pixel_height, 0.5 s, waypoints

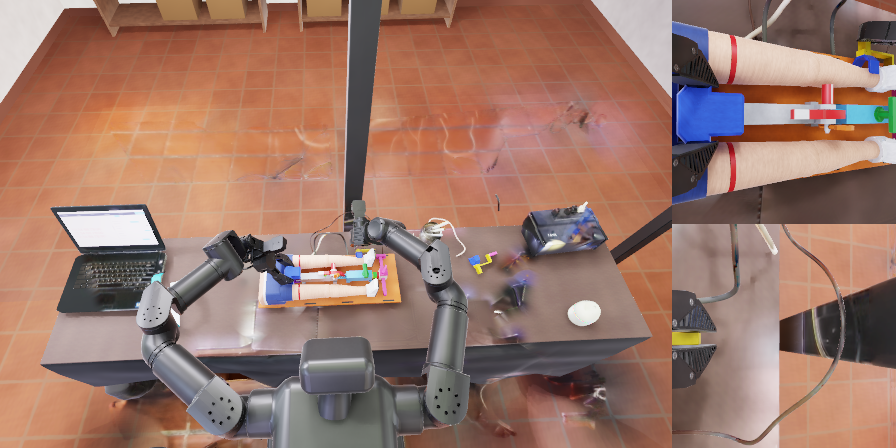R 86 1278 715, -4 94 33, 100 2 5, 12. L -172 1238 567, 50 87 3, 5 1 -100, 52. Camera 1339, 0 84 54, 100 0 0

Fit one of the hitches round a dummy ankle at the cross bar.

R358245063500500500488 L290273101500500500489
